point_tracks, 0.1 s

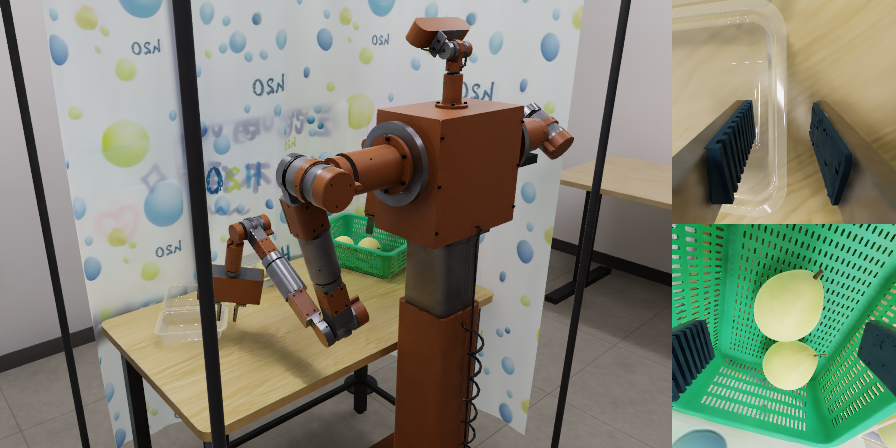R 123 -1 1935, -11 88 47, -27 43 -86, 87. L -287 239 1527, -20 76 62, 98 11 18, 33. Camera 802, 0 -94 -34
0: (378.1, 191.3, 1.879)
1: (376.4, 217.1, 1.982)
2: (369.3, 230.8, 1.889)
10: (230.7, 283.2, 1.452)
11: (237.0, 315.7, 1.532)
12: (216.8, 314.1, 1.522)

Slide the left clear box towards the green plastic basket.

0: (378.0, 191.3, 1.879)
1: (376.4, 217.0, 1.982)
2: (369.2, 230.8, 1.889)
10: (230.4, 286.5, 1.459)
11: (236.2, 318.7, 1.537)
12: (217.1, 317.2, 1.528)
